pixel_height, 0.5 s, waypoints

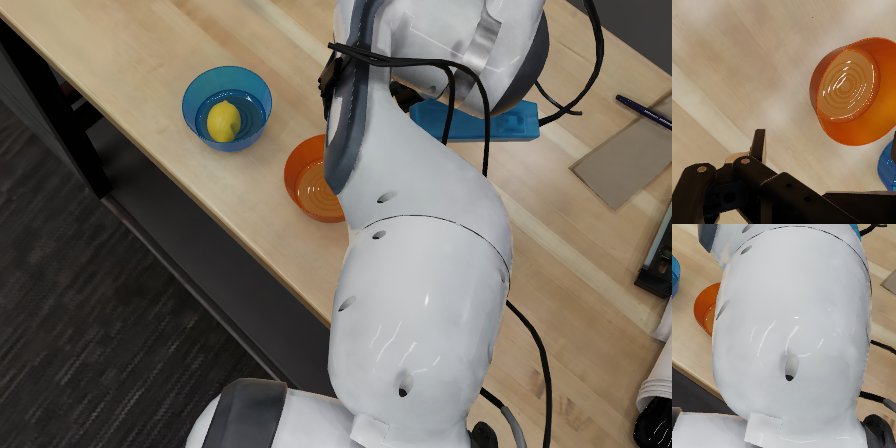R 76 878 497, -27 96 -5, -95 -27 -15, 88. Camera 1002, 0 92 40, 100 0 0

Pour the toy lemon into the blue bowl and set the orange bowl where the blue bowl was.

R398133125500501500501
